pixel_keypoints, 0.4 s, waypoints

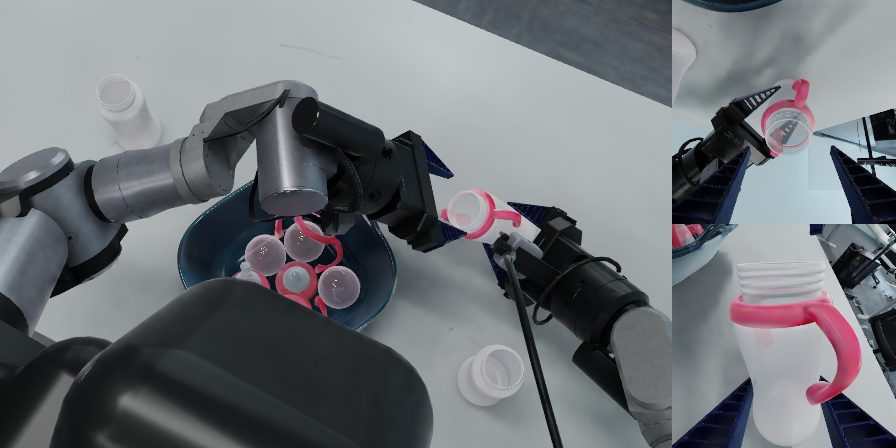R 224 1 1004, -49 -50 72, 52 -82 -21, 60. L 144 -25 913, 64 20 74, -14 -92 37, 79. Camera 1037, 0 -31 -95

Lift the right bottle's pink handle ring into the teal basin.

R724572500654519496671483504 L577449535622428531639536530
